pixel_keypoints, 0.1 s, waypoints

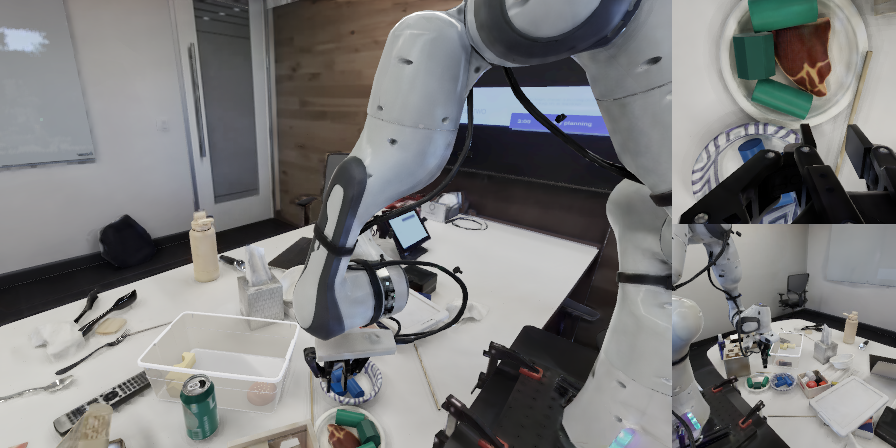R 0 327 683, -5 94 32, -98 2 -20, 29. Camera 657, 3 -94 -35

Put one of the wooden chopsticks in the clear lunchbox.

R484692436494765440471768445
